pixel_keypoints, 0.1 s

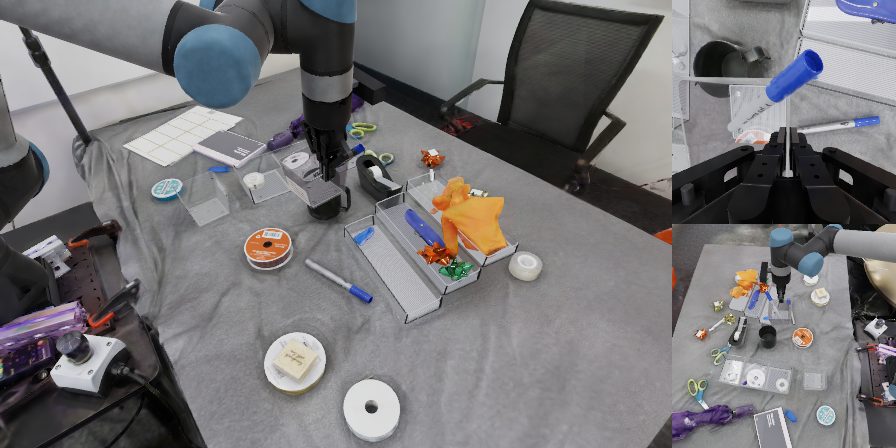R -15 -96 687, -1 67 75, 61 59 -52, 3. Camera 604, -6 -73 -68

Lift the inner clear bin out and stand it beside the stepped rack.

R553376412541462422547470425
